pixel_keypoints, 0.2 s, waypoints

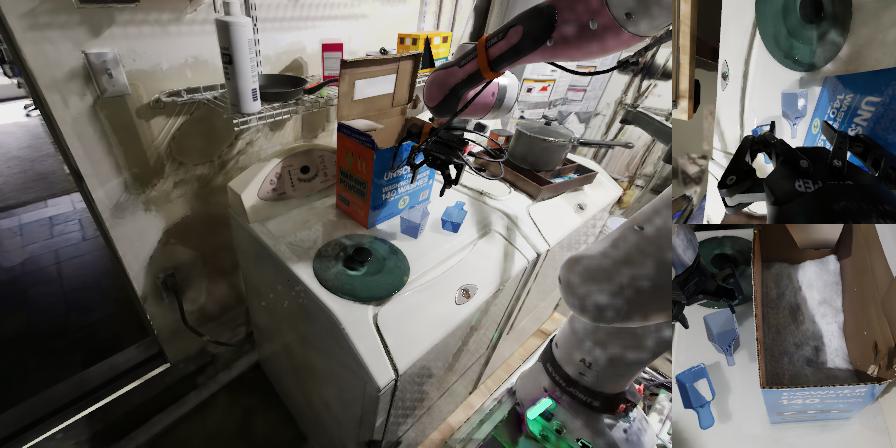R 244 -95 876, -13 80 58, -78 -45 44, 81. Camera 564, 2 -82 -58

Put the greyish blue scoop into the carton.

R600388488604460497573439493
